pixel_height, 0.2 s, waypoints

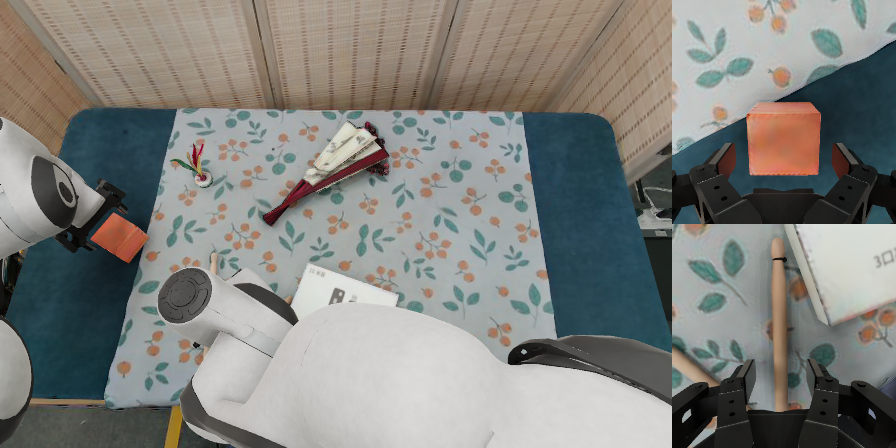R -183 799 110, 1 100 -1, 74 -1 -67, 45. L -483 770 326, 1 100 0, -51 0 -86, 85. Camera 864, -1 92 40, 100 1 0

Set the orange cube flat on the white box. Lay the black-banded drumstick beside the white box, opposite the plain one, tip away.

R246337053501501501499 L110229081500501500499
